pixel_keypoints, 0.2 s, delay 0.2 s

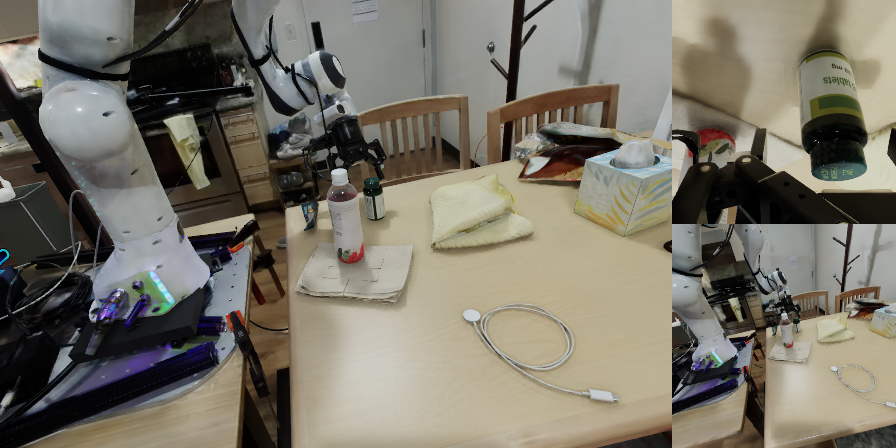R 78 -97 887, 36 93 -4, 90 -33 28, 86. Camera 480, -17 -84 -52

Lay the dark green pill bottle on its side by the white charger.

R520397507519470509552453505
